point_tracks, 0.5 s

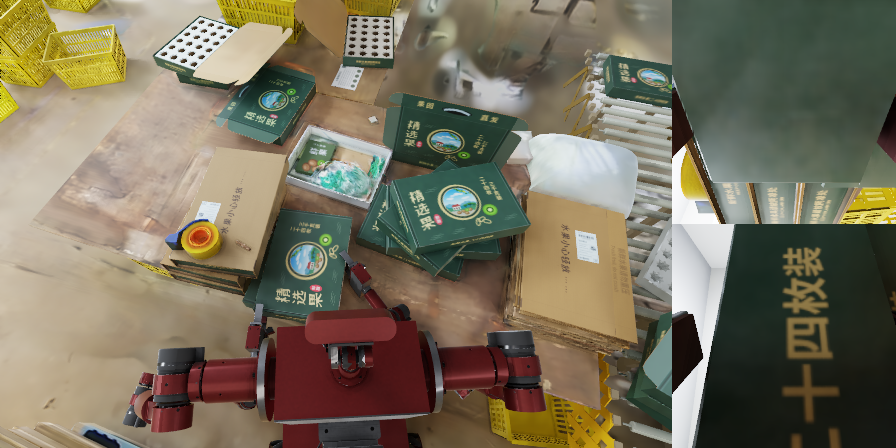R 30 140 1405, -56 -72 41, 0 50 87, 85. L -272 321 1305, 3 -87 50, 0 50 87, 87. Camera 1389, 0 -50 -86
0: (361.6, 283.3, 1.355)
1: (343.8, 253.7, 1.359)
2: (343.2, 264.8, 1.450)
10: (257.3, 345.4, 1.246)
11: (264.5, 315.5, 1.352)
12: (259.1, 307.1, 1.259)

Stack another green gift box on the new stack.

0: (366.1, 289.3, 1.344)
1: (348.3, 259.1, 1.345)
2: (347.3, 270.6, 1.442)
10: (256.0, 355.6, 1.228)
11: (263.2, 324.5, 1.334)
12: (257.8, 316.7, 1.242)
